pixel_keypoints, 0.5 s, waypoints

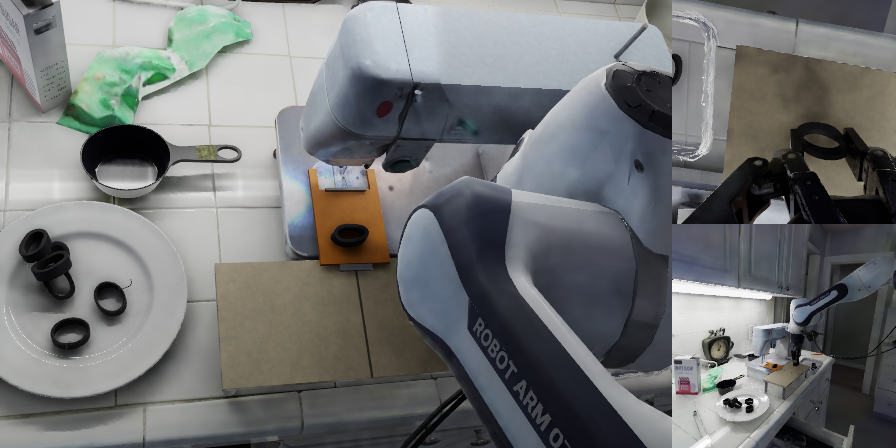R 104 85 686, -24 45 86, -92 18 -35, 36. Camera 709, 25 -43 -87

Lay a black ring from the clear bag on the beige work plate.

R647557517605620507588627526
